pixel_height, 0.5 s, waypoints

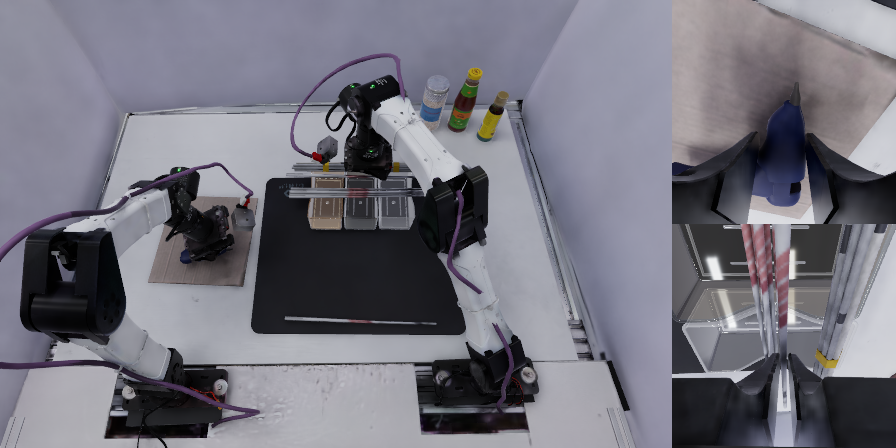R 86 743 533, -3 100 5, 2 -5 100, 6. L -304 823 386, 28 95 10, 31 1 -95, 36. Camera 857, -2 88 48, 100 2 0

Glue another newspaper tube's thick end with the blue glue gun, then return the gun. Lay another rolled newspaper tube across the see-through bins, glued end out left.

R382177107497499499498 L215251021499502495464
